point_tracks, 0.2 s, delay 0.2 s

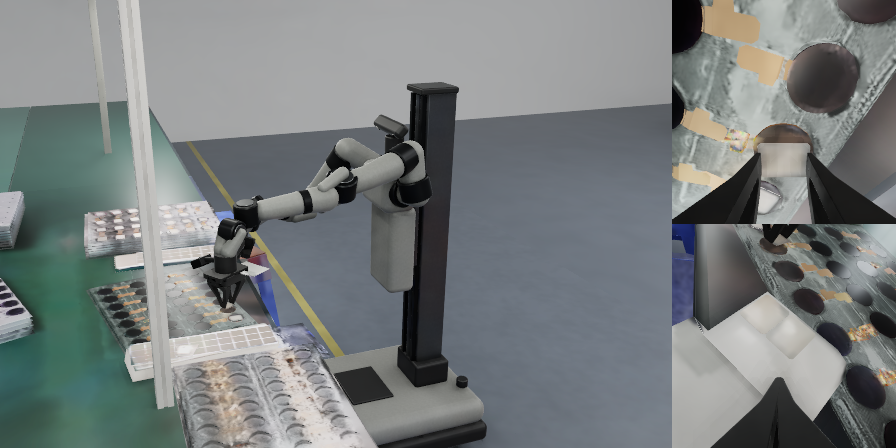R -301 116 2003, -7 72 -69, -95 -26 -18, 0. L -280 200 1797, -1 94 34, 59 -27 76, 28. Base. Camera 835, 0 -94 -34
0: (238.5, 233.7, 2.086)
1: (235.0, 265.0, 2.005)
2: (228.2, 263.3, 2.001)
10: (225.3, 258.7, 1.756)
11: (234.0, 298.3, 1.815)
12: (220.8, 305.0, 1.778)
base: (0.000, 0.000, 0.000)

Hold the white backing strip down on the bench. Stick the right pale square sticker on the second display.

0: (238.6, 233.7, 2.086)
1: (235.0, 265.0, 2.004)
2: (228.2, 263.3, 2.001)
10: (225.5, 261.5, 1.758)
11: (232.6, 301.9, 1.813)
12: (222.2, 307.1, 1.784)
